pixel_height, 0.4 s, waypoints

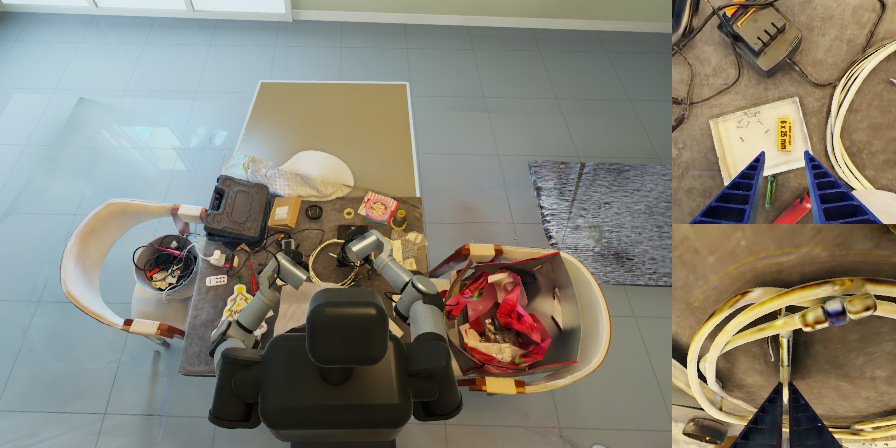R -7 1385 595, -26 94 23, -42 10 -90, 7. L -177 1340 522, -5 91 41, 99 1 11, 39. Camera 1401, -1 88 47, 100 1 0

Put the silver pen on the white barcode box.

R335254032500499501493 L294268077501500499517
